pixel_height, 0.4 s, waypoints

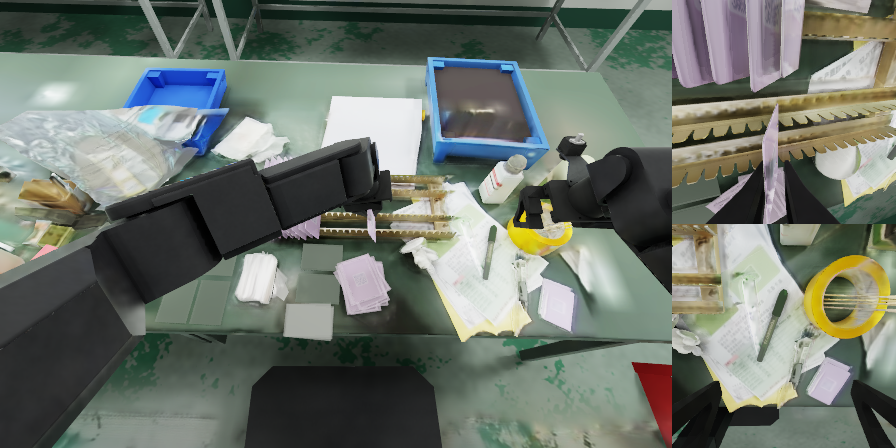R 368 447 261, 0 99 17, 100 0 0, 99. L 74 535 335, 25 97 -1, 97 -25 -2, 13. Base. Camera 618, 0 87 50, 100 0 0

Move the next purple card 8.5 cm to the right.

L363205113499501498501 B500500500
